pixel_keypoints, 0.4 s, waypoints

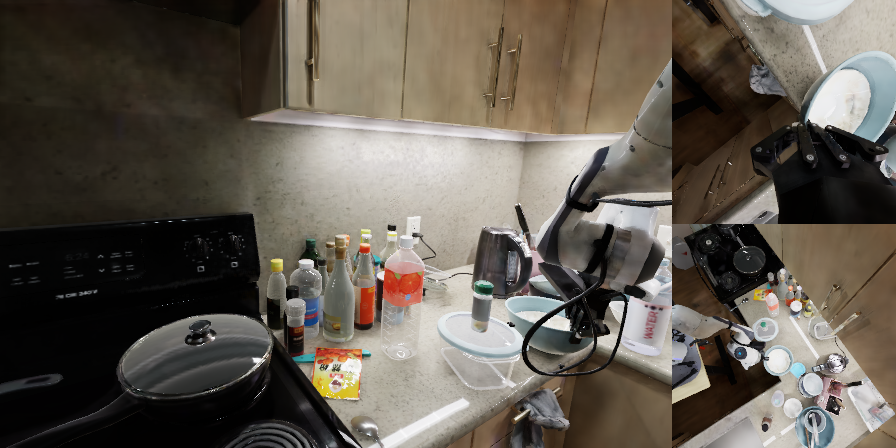R 562 268 769, -1 90 44, 8 -43 90, 5. Camera 490, 2 -98 -20

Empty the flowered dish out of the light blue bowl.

R770541451750612464745604456
